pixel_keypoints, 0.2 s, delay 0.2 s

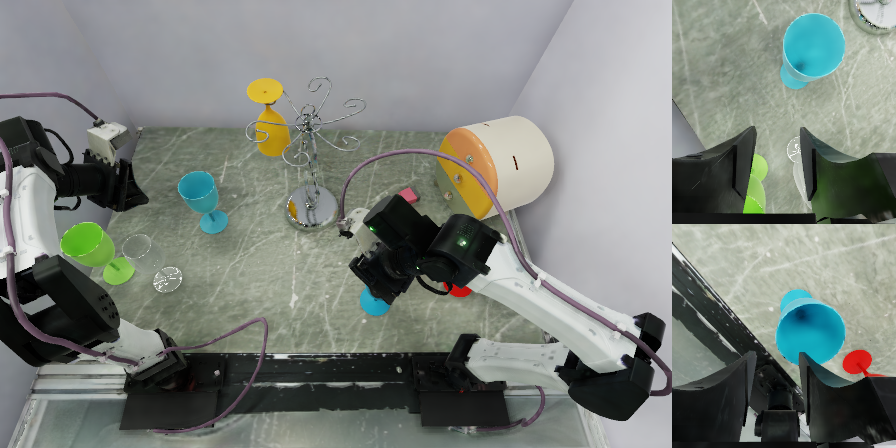R 86 110 691, -39 23 89, 57 -70 43, 43. L -422 -66 757, 38 -17 91, 87 40 -29, 44. Camera 854, 4 -52 -86

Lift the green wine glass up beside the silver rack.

R582575500535606498554565502 L210486436281496461259482453
